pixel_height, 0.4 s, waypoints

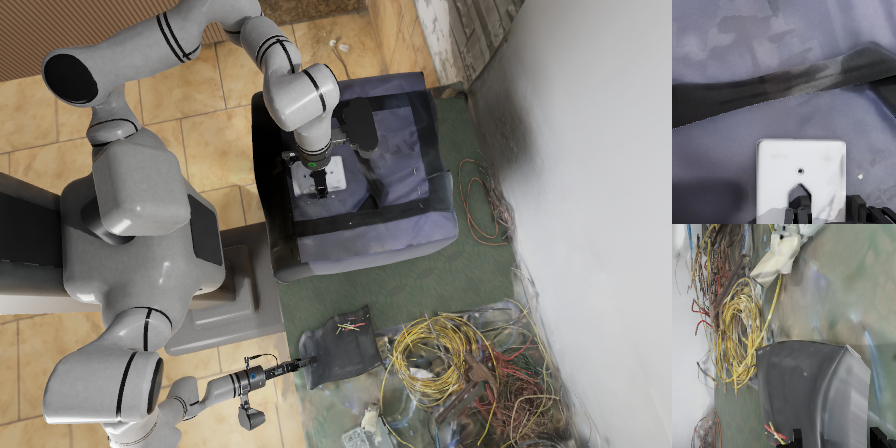R -80 1053 -156, 83 51 21, -49 86 -14, 61. L -35 723 259, 0 100 0, 18 0 -98, 41. Camera 1104, 0 97 23, 100 0 0

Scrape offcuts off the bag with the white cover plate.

R293366076498495505501 L315174420500500500501
